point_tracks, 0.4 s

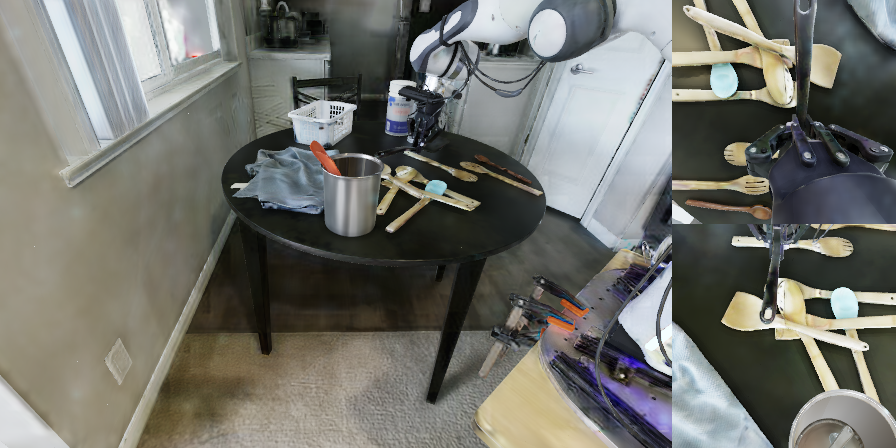R 266 -250 1076, -23 87 43, -60 -48 65, 18. Camera 456, 2 -83 -55
0: (429.0, 111.4, 1.023)
1: (420.8, 150.4, 1.063)
2: (412.1, 146.6, 1.088)

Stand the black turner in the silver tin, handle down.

0: (433.1, 94.7, 0.994)
1: (423.3, 134.8, 1.038)
2: (418.5, 133.1, 1.051)
